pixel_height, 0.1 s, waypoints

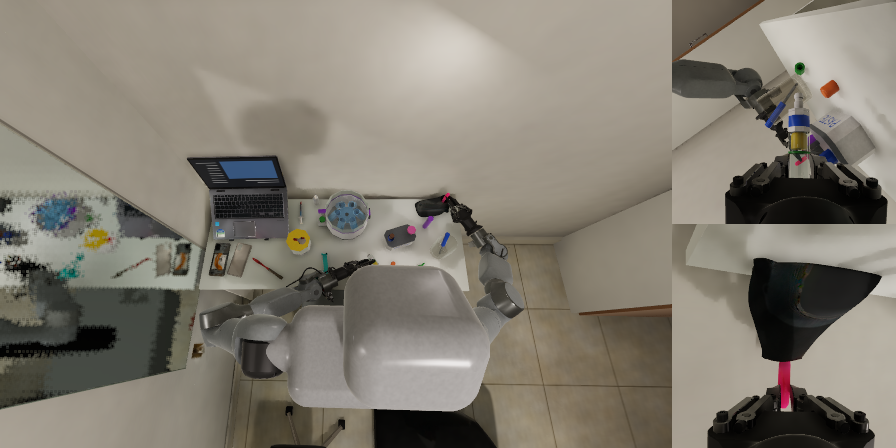R 481 1168 573, -49 -2 87, -87 2 -49, 12. L 128 1185 289, 91 12 40, -32 81 48, 24. Camera 1296, -2 93 36, 100 2 0

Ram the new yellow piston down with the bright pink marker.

R448198123500501500518 L372261110501501501476
